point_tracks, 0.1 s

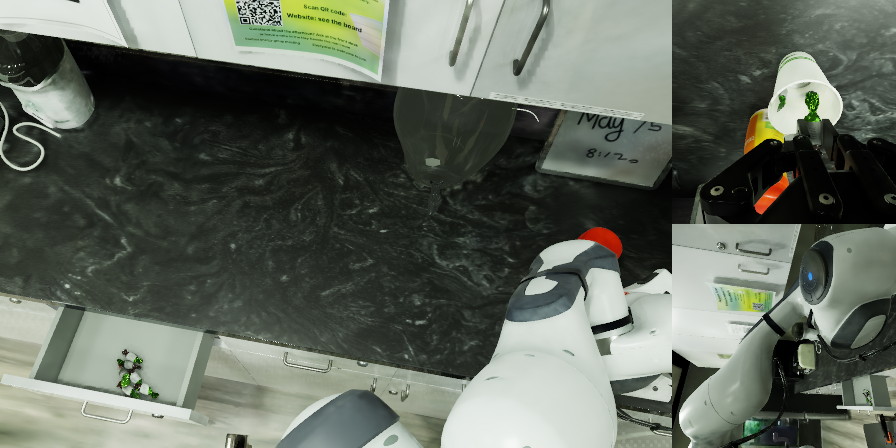R 414 154 886, 6 9 99, -98 -16 7, 19. Camera 1026, 1 -44 -90
0: (607.0, 318.9, 0.767)
1: (586.1, 314.5, 0.885)
2: (563.2, 310.7, 0.887)

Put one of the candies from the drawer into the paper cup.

0: (606.4, 317.5, 0.768)
1: (580.0, 313.3, 0.886)
2: (568.2, 311.3, 0.888)
